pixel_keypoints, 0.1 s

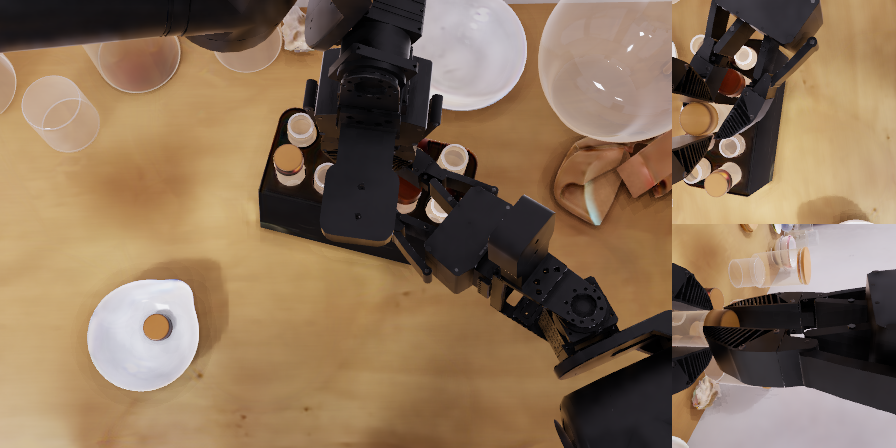R 28 -53 745, -76 -57 33, 64 -74 19, 28. L 29 -64 709, 1 26 97, -99 -13 4, 28. Camera 858, 0 -25 -97

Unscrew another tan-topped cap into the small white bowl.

R633525500523428503537404496 L537310499520390499543394500
